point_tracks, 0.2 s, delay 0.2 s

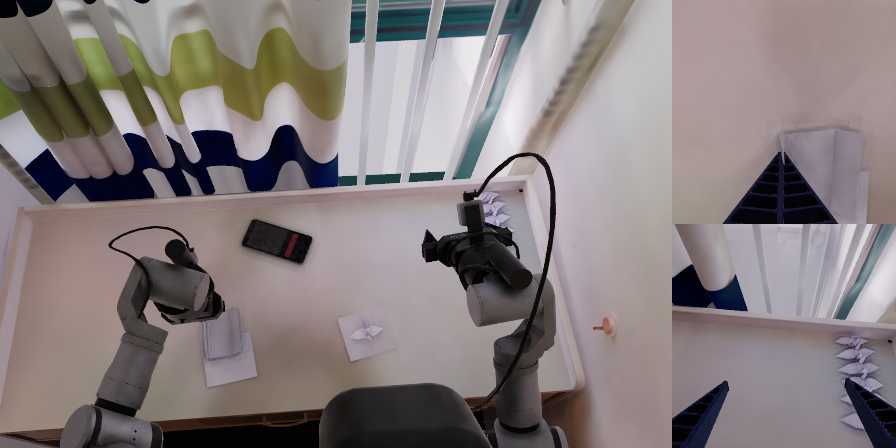R 235 7 1153, -16 -45 88, 98 -19 8, 103. L -286 202 1242, 0 32 95, 99 -13 5, 1. Camera 1228, -1 -45 -89
0: (476.0, 257.4, 1.047)
1: (423.9, 233.3, 1.148)
2: (483.4, 221.7, 1.158)
10: (189.8, 307.8, 1.128)
11: (207.8, 317.5, 1.242)
12: (198.0, 318.8, 1.241)

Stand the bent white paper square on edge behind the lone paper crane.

10: (184.0, 310.2, 1.093)
11: (203.0, 305.2, 1.213)
12: (193.5, 305.8, 1.213)
